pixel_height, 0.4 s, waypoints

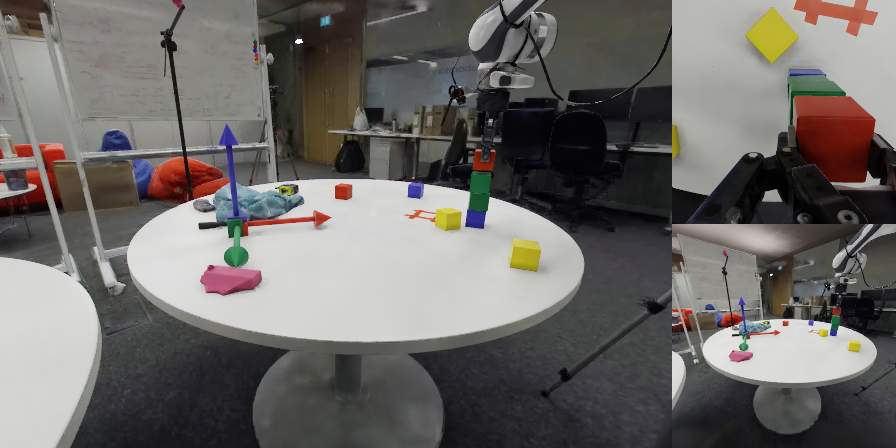R 400 114 896, 1 100 0, 38 0 92, 51. Camera 308, 0 32 95, 100 0 0

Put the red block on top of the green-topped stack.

R485161183500496500538
